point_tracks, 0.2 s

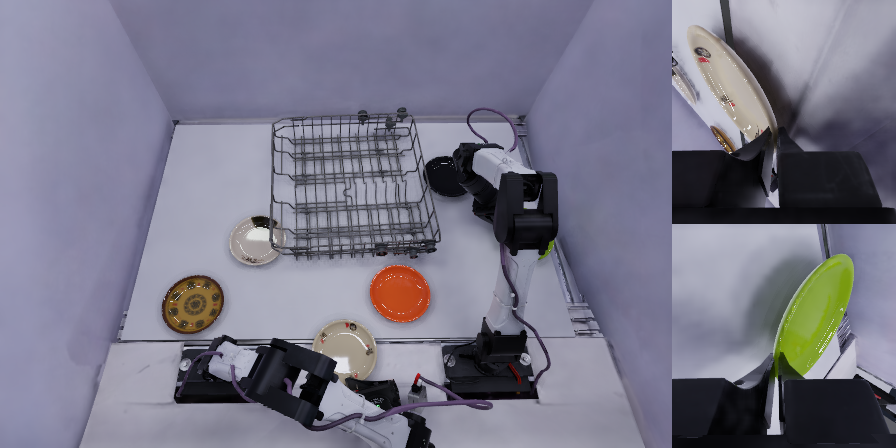R 443 -4 1052, 69 45 56, 64 -3 -77, 5. L 37 354 867, -11 -22 97, 19 95 23, 6. Camera 953, 0 -50 -87
0: (478.5, 201.1, 0.984)
1: (496.0, 222.8, 1.061)
2: (504.7, 222.5, 1.042)
10: (362.0, 421.4, 0.751)
11: (353.5, 388.1, 0.870)
12: (351.5, 378.3, 0.864)

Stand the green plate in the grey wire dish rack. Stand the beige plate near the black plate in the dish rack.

0: (474.3, 187.7, 0.911)
1: (483.5, 207.4, 1.008)
2: (491.4, 207.9, 0.996)
10: (356.6, 405.8, 0.708)
11: (355.7, 374.8, 0.828)
12: (353.1, 366.4, 0.825)
